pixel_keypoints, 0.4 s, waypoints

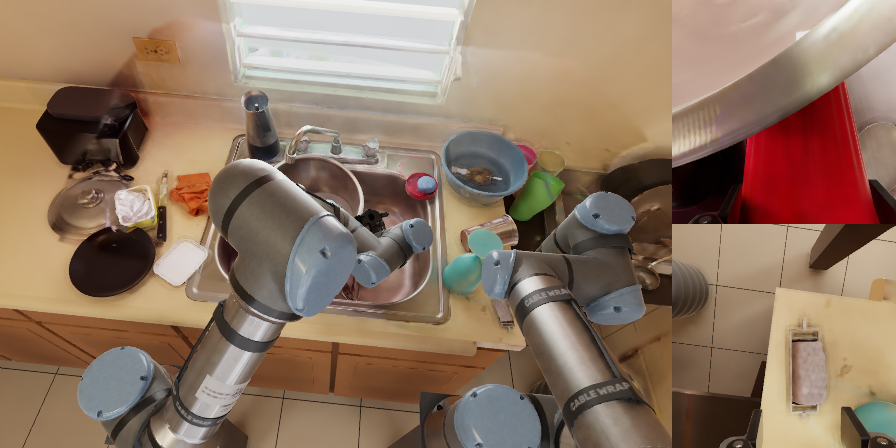R 411 143 905, -3 52 86, -100 3 -5, 56. L 26 98 1164, -50 24 83, 82 -17 54, 81. Camera 1070, 3 -55 -83

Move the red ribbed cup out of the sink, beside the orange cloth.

R712562500703596500671598500 L549564411539564416519576443
